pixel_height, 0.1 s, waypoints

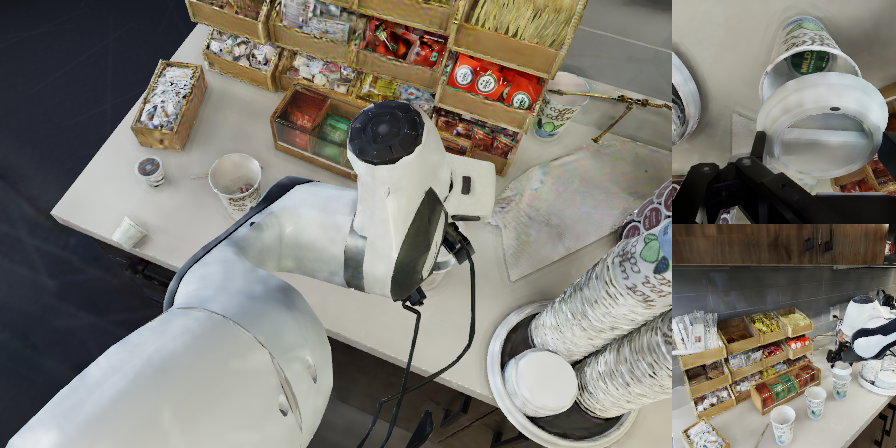R 148 681 354, 31 93 20, -55 1 84, 82. Camera 848, 0 88 47, 100 0 0

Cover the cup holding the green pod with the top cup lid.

R438232156501500499460
